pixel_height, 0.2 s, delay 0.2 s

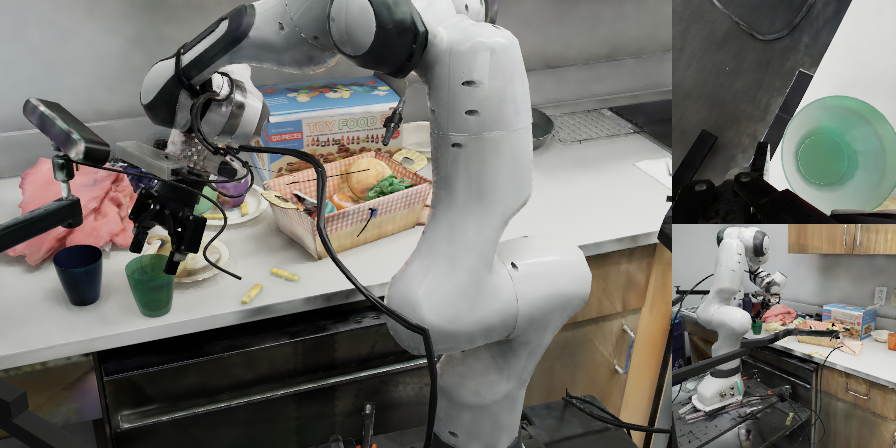R -293 730 1181, -36 86 -37, -72 0 70, 88. Camera 1016, 0 49 87, 100 0 0

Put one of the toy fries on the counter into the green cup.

R172244319520493486501
